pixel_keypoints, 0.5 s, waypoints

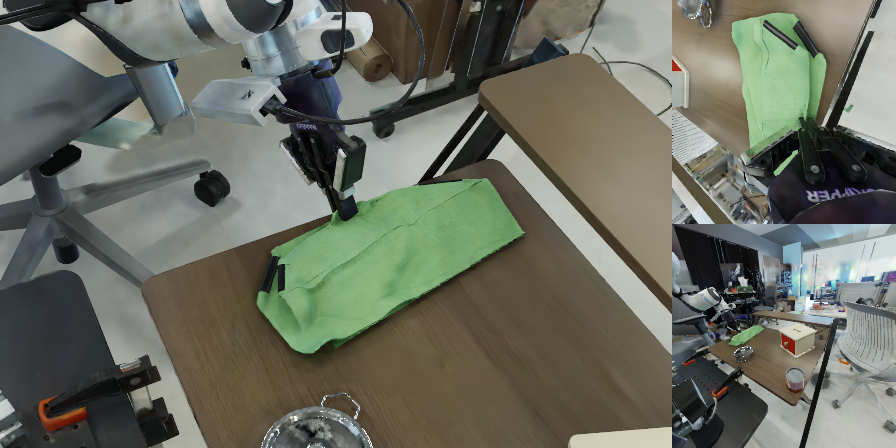R 8 -19 1024, 31 87 37, -56 -15 81, 9. Camera 762, 0 -68 -73

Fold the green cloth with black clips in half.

R474324499514474503503471496
